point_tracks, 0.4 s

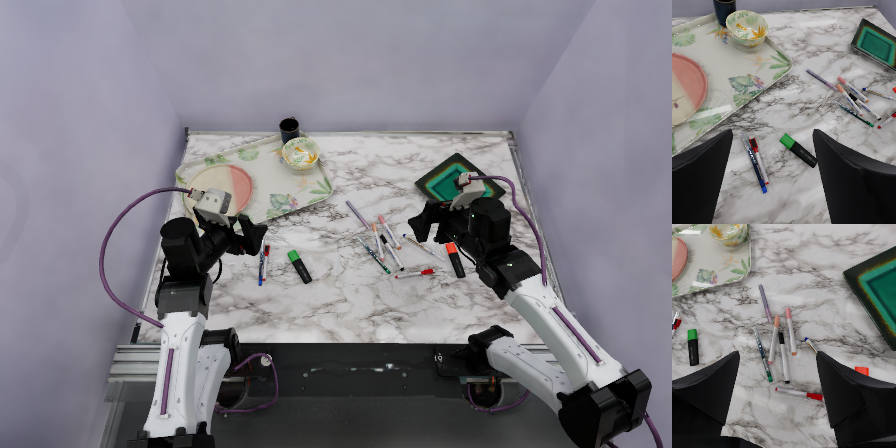R 216 -14 870, -38 -52 76, 92 -14 37, 80. L -202 -2 840, 40 -63 67, 92 22 -34, 79. Camera 966, 1 -50 -87
0: (460.4, 246.8, 0.778)
1: (409.8, 220.7, 0.851)
2: (444.9, 215.2, 0.888)
10: (214.7, 259.8, 0.760)
11: (265.8, 227.9, 0.824)
12: (229.3, 218.5, 0.857)

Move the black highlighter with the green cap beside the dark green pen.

0: (435.4, 250.9, 0.789)
1: (389.4, 224.2, 0.865)
2: (423.4, 218.2, 0.896)
10: (211.2, 258.0, 0.776)
11: (267.9, 238.7, 0.835)
12: (238.7, 220.7, 0.873)
